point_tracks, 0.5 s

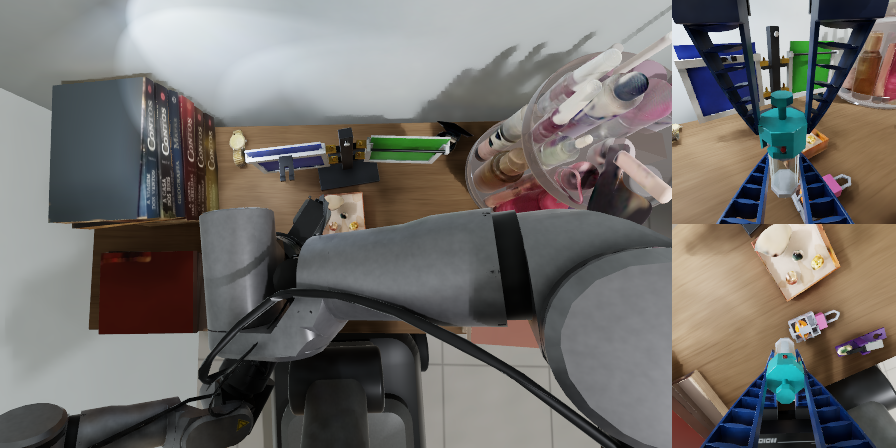R -68 77 560, 5 7 100, 89 45 -8, 35. L -66 83 609, 45 -88 15, 89 45 -8, 26. Camera 700, -5 -7 -100
0: (282.4, 273.8, 0.441)
1: (283.9, 260.7, 0.562)
2: (311.2, 275.0, 0.558)
10: (271.2, 325.7, 0.591)
11: (312.1, 273.0, 0.607)
12: (290.9, 262.1, 0.611)

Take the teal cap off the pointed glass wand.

0: (283.4, 273.2, 0.447)
1: (293.2, 264.9, 0.567)
2: (303.1, 270.1, 0.566)
10: (271.3, 325.7, 0.591)
11: (306.2, 269.9, 0.607)
12: (297.0, 265.1, 0.609)
